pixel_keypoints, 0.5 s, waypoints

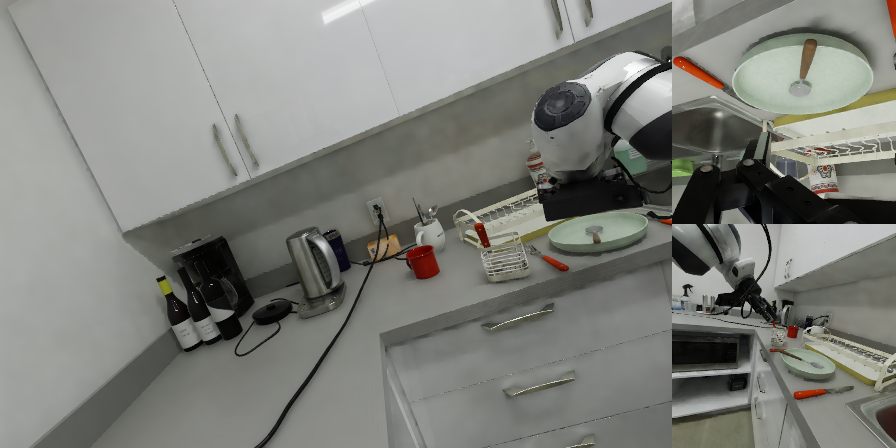R 534 -51 704, 62 36 70, -78 18 60, 87. Camera 414, -37 -92 -15

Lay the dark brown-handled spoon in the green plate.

R740426493782454485717474494
